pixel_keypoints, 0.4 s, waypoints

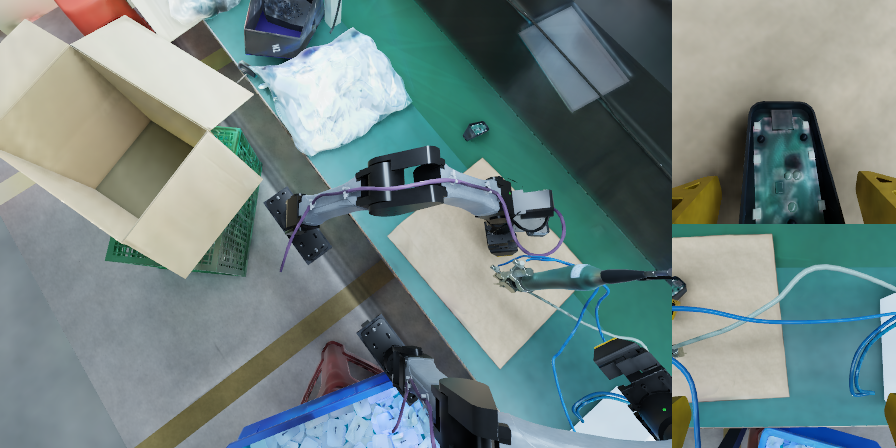R 470 241 501, 38 -9 92, 59 79 -17, 93. L 433 33 837, 46 40 79, -7 91 -42, 63. Camera 857, 0 -20 -98

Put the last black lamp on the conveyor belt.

R844808500 L662491501667539503662499499
